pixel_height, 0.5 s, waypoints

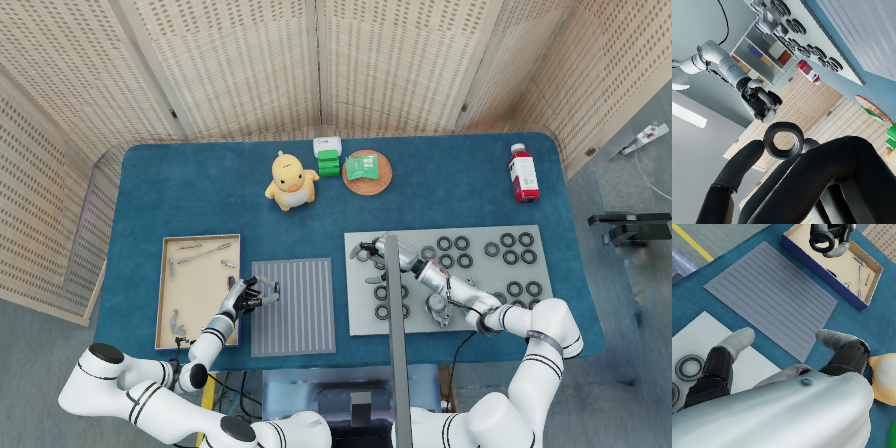R 68 1163 330, -73 64 -23, -55 -36 76, 61, tips 24 90 126, 20 140 143, -2 80 88, -16 86 79, -35 85 78. L -153 1189 274, 94 4 34, -28 66 69, 36, tips -9 89 121, 5 120 152, 10 74 84, 22 85 73, 39 88 65. Camera 1342, 0 93 36, 100 0 0

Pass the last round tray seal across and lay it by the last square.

R356283201498486536506t500500500i500500500 L329293181498485429497i500500500
